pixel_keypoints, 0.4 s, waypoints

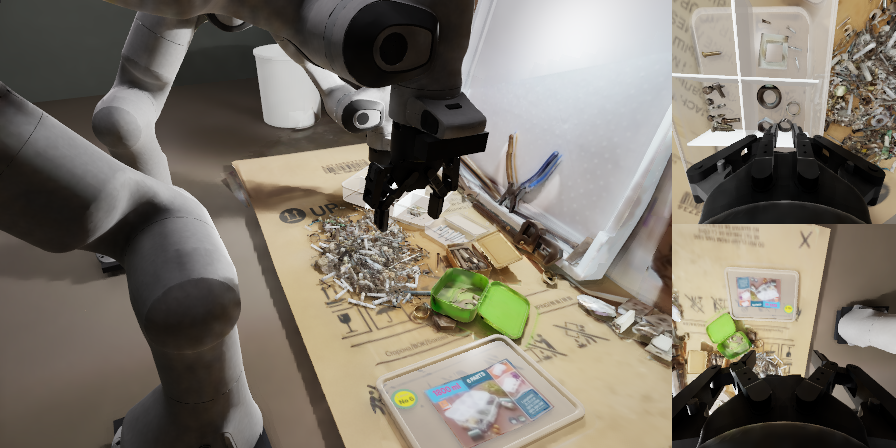R 108 -7 666, -3 85 52, -90 21 -39, 85. L 126 -85 1296, -1 85 53, -58 43 -69, 22. Camera 647, 0 -85 -53

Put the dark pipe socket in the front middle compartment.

L547397499542457505546452494
